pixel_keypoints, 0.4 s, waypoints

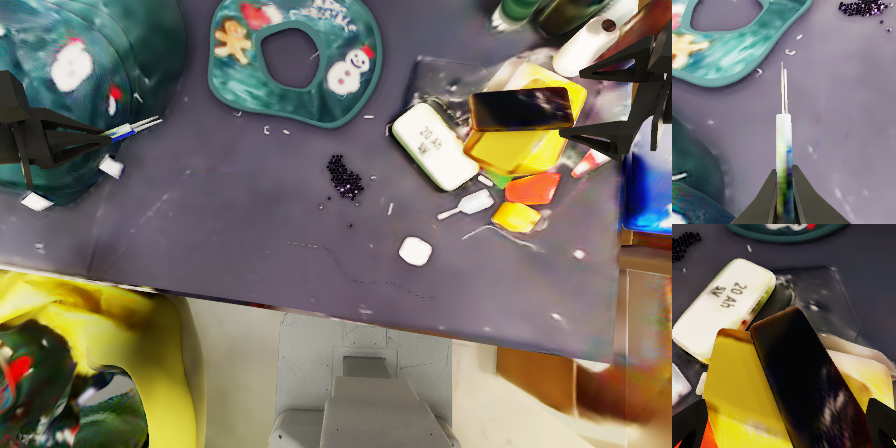R 333 -165 466, -69 -20 70, 38 -92 11, 89. L -329 -121 476, 73 -20 66, 36 92 -12, 9. Camera 583, -3 -12 -99

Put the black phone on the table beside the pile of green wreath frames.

R865191489752326506738217509 L149377500269381501265362499
